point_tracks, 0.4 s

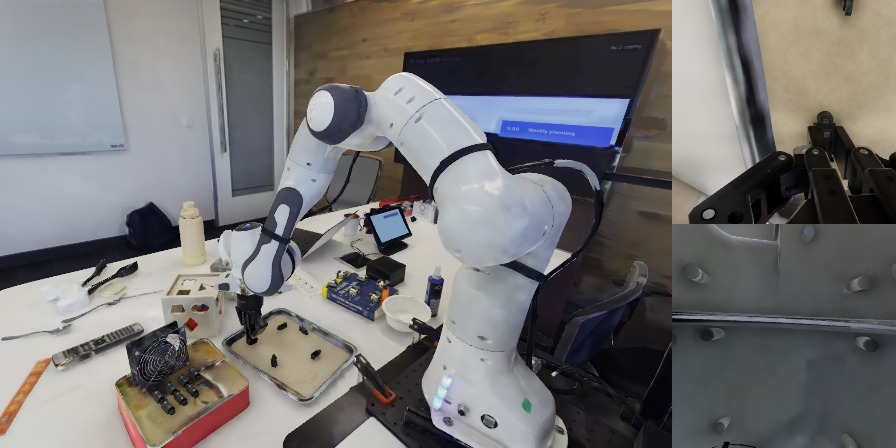R -241 328 936, -5 94 34, 71 28 -65, 14. Camera 664, 6 -94 -35
0: (250.3, 302.6, 0.895)
1: (248.8, 335.3, 0.947)
2: (255.2, 341.3, 0.925)

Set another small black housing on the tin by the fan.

0: (247.4, 292.0, 0.867)
1: (248.0, 327.3, 0.916)
2: (250.0, 331.5, 0.900)
